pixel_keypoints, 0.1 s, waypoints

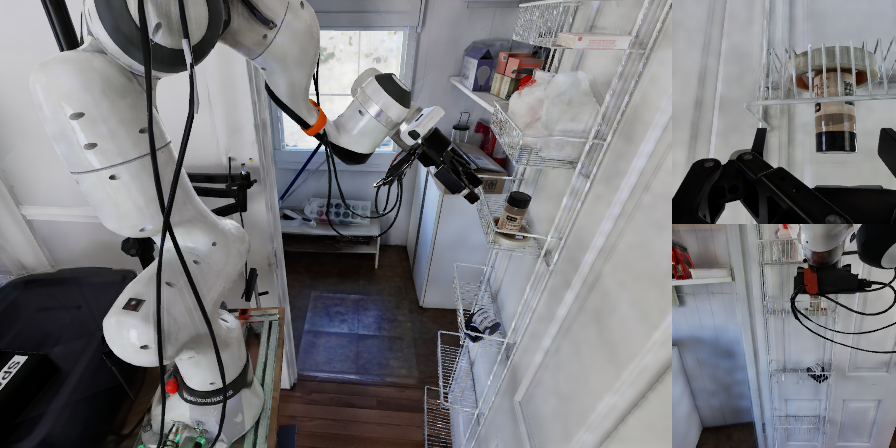R 306 -67 711, 72 70 3, 42 -47 78, 82. Camera 661, 1 -85 -53

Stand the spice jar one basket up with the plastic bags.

R601398539643457524648433512
